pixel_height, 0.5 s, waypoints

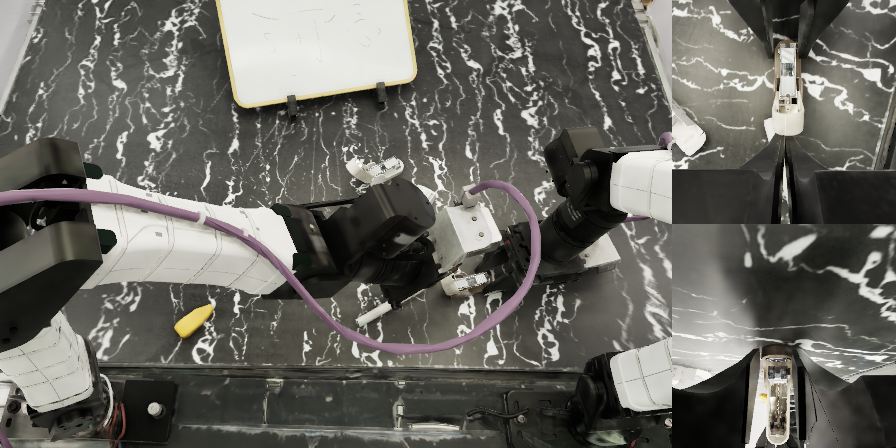R 220 696 288, -26 96 -6, 25 1 -97, 26. L 126 647 267, 75 63 20, 25 0 -97, 0. Camera 707, 1 88 47, 100 -1 0

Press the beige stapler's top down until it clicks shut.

R492279012500500500474 L477266069502501496500
